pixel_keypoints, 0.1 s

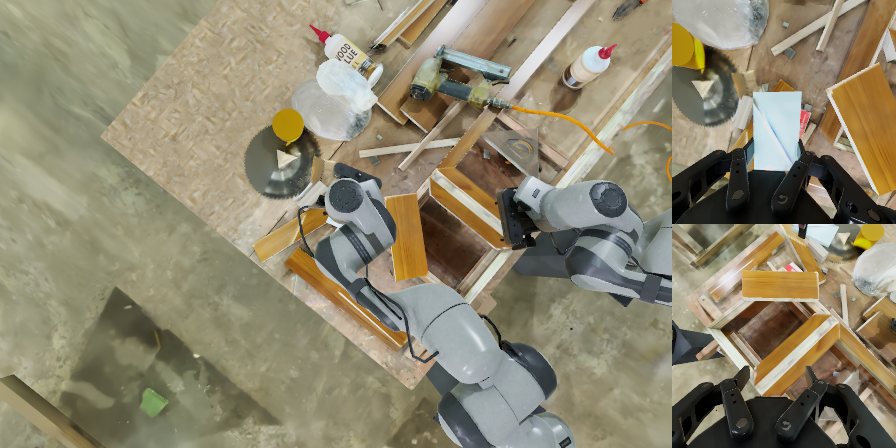R 411 -6 1250, -27 10 96, -13 -99 7, 88. L 20 -27 1337, 2 7 100, 92 40 -4, 66. Camera 1494, 0 -7 -100

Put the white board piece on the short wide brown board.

R694488500667530500660462500 L532494487538503489521496487
